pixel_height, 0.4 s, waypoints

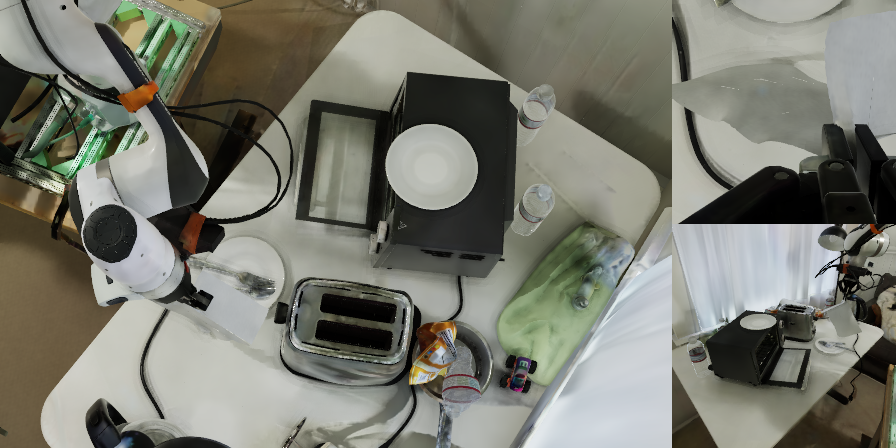R -250 1175 248, 9 100 -3, 89 -9 -45, 9. Camera 1449, 0 95 31, 100 0 0

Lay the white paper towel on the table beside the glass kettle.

R185325270498495499491
